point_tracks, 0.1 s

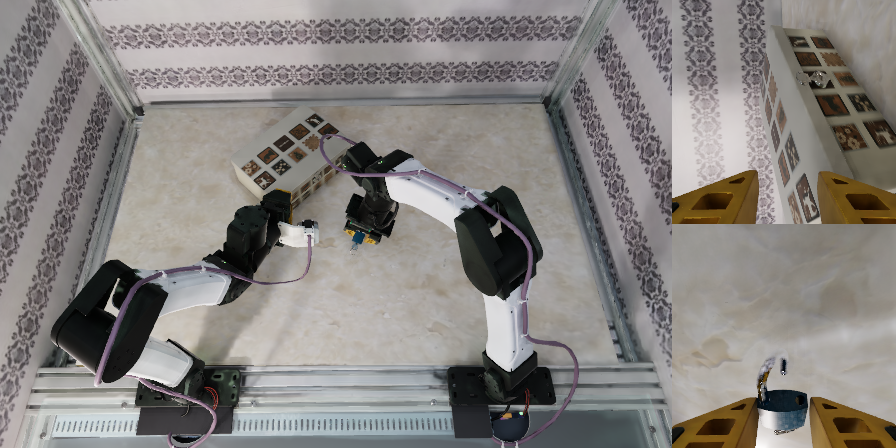R 53 24 1010, -21 49 84, 92 39 0, 23. L -103 -47 971, 34 -62 70, -2 74 67, 26. Camera 953, -2 -49 -87
0: (375.8, 205.9, 0.908)
1: (351.1, 231.1, 1.009)
2: (369.1, 238.7, 1.010)
10: (260.7, 238.2, 0.887)
11: (287.5, 209.8, 0.986)
12: (286.4, 192.9, 0.956)

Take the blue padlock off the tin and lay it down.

0: (378.7, 208.2, 0.935)
1: (365.1, 245.1, 1.023)
2: (373.2, 248.9, 1.018)
10: (260.7, 238.1, 0.886)
11: (287.5, 209.9, 0.986)
12: (286.4, 192.8, 0.956)
